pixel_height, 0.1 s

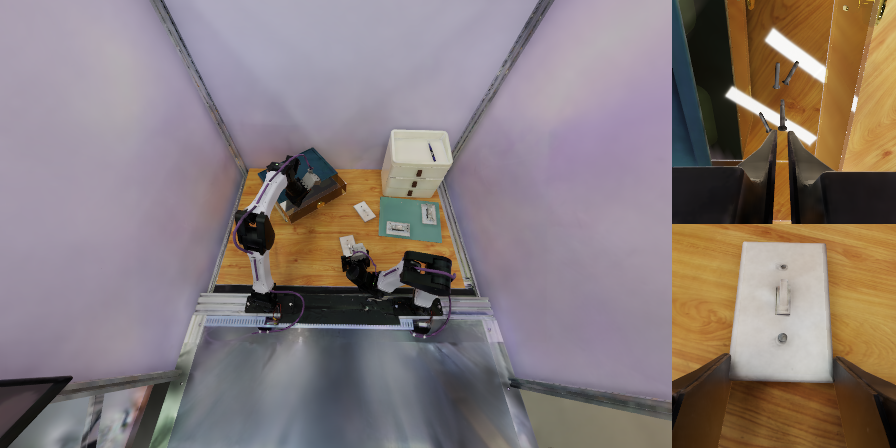R 69 926 371, -24 33 91, 97 -2 26, 70. L -173 805 577, 27 94 19, 60 0 -80, 5. Camera 954, 0 86 50, 100 0 0

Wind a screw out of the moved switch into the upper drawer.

R352256028500500500486 L301204139504503494495
